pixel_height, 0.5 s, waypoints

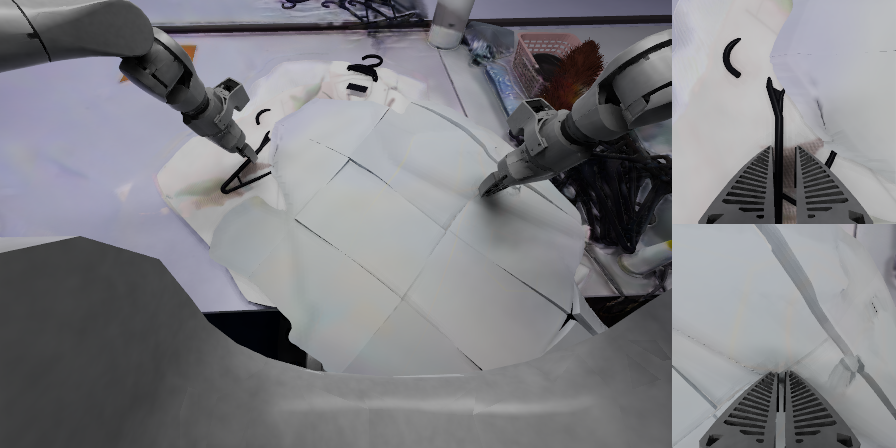R 349 511 388, -5 97 25, 98 -1 20, 7. L -244 548 540, 9 94 34, 84 11 -53, 27. Base. Head 0 59. Camera 653, 0 86 51, 100 1 0

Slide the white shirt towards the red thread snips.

R485190144501500501499 L249156105499501498501 B500500500 E500499
